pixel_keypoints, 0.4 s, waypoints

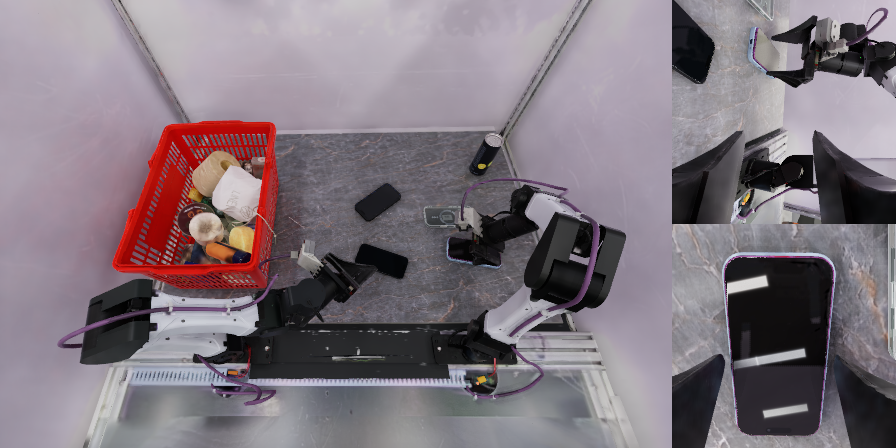R 399 70 887, -45 35 82, 20 -85 48, 81. L 69 113 721, 66 -51 55, 28 -51 -81, 48. Camera 851, -3 -49 -87

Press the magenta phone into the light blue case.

R678516485639557492639514485 L495621498535562496523581503
